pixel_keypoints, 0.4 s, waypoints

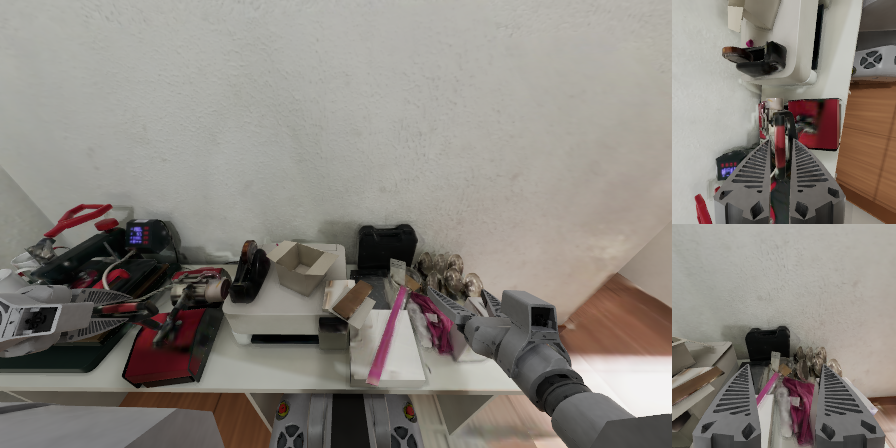R 296 169 497, 4 -20 98, 100 4 -3, 119. L -489 193 460, -5 30 95, 7 95 -29, 36. Base. Camera 702, -1 -84 -55

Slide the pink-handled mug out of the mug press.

R655653500592601500649605500 L207607455278620474281576469 B500500501
